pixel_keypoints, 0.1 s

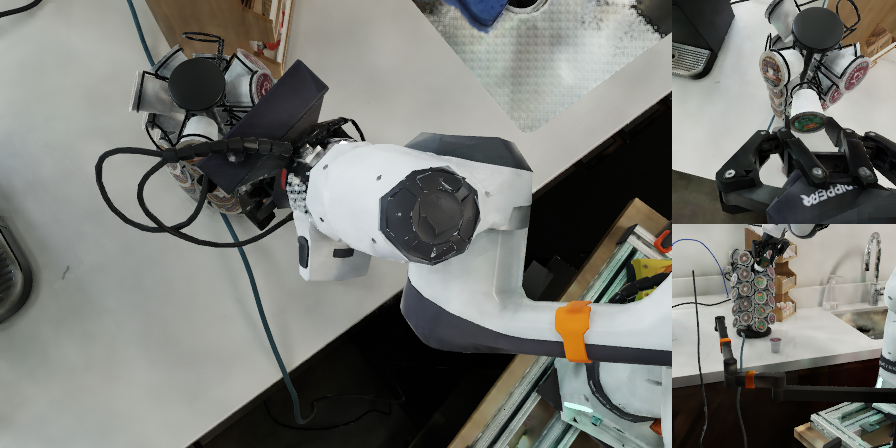R -77 -67 751, -43 -18 89, 67 -72 18, 50. Camera 1029, 0 -22 -98

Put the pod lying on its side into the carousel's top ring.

R478433503429426507445399497
